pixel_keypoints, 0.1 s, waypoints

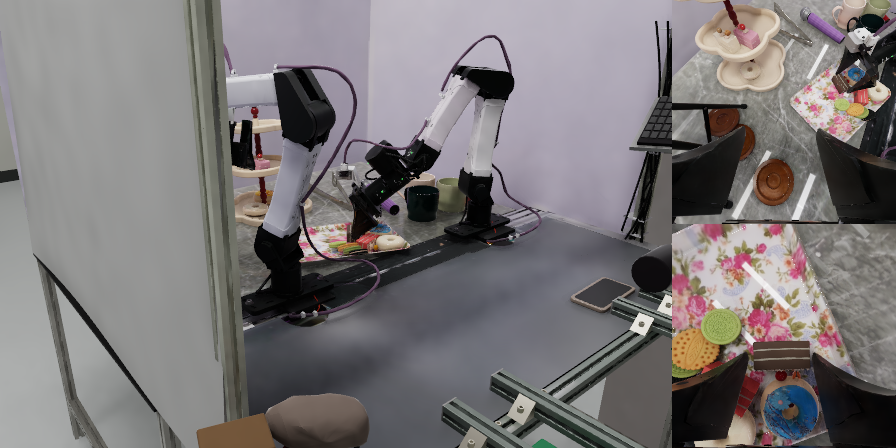R 46 7 1491, -76 58 28, 9 -33 94, 81. L -228 -145 1300, 37 0 93, 92 15 -37, 85. Camera 583, 0 -93 -36

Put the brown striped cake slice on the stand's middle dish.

R553463502516515497517495502 L369395500421409499380401501
